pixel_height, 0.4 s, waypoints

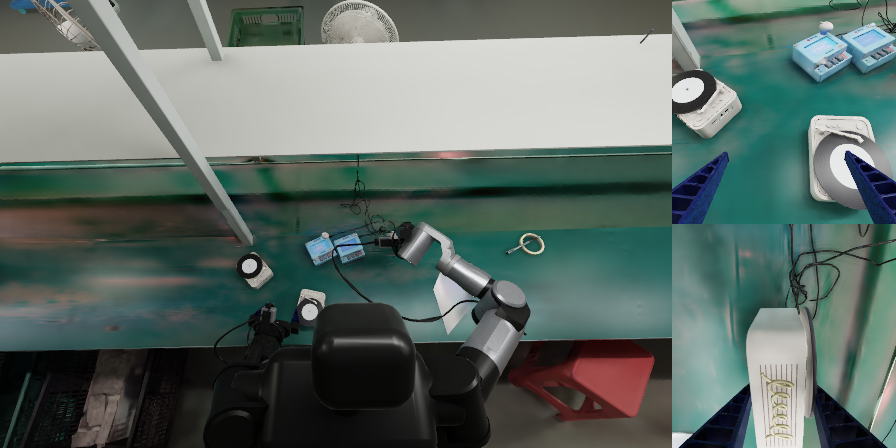R 239 1113 467, -3 90 43, -7 -43 90, 49. L -212 1110 202, 13 55 82, 99 1 -15, 103. Camera 1254, -2 90 43, 100 2 0

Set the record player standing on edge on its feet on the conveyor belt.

R408228132525502501458
